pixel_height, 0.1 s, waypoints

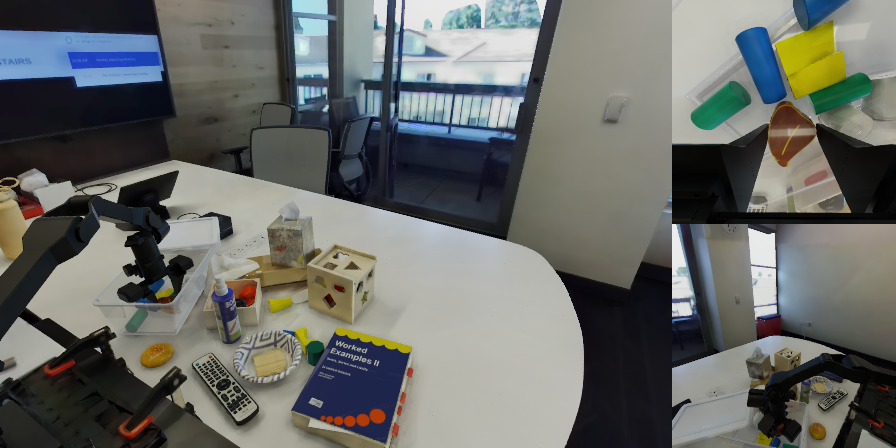R -467 596 776, 13 99 -1, 55 -6 83, 51. Camera 640, -1 43 90, 100 1 0

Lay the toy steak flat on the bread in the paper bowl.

R166294064500500500491
